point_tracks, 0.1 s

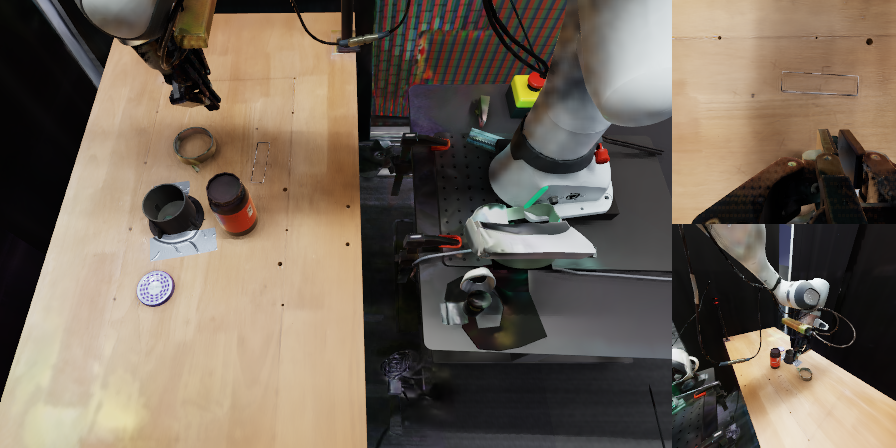R -215 -213 749, 32 40 86, -1 91 -42, 11. Camera 747, -1 -44 -90
0: (166.7, 49.6, 0.646)
1: (213.4, 94.3, 0.755)
2: (210.9, 108.5, 0.742)

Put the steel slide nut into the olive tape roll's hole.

0: (140.0, 47.3, 0.658)
1: (184.8, 95.7, 0.767)
2: (183.2, 104.5, 0.758)
